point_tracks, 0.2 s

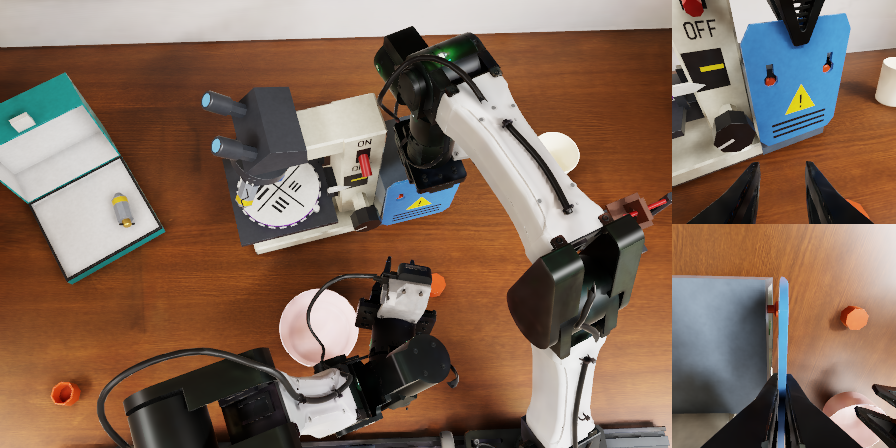R 126 -63 792, 7 37 92, 26 89 -38, 4. L 91 63 800, 15 -80 58, 99 16 -3, 30. Camera 888, 1 -37 -93
0: (432.1, 135.3, 0.681)
1: (422.1, 172.0, 0.796)
2: (427.6, 186.7, 0.787)
10: (392.4, 345.9, 0.730)
11: (417.0, 271.0, 0.799)
12: (382.4, 265.4, 0.801)

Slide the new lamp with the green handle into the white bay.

0: (429.6, 130.4, 0.687)
1: (419.6, 167.7, 0.802)
2: (424.1, 179.7, 0.795)
10: (392.4, 345.9, 0.730)
11: (416.9, 271.0, 0.799)
12: (382.4, 265.3, 0.801)
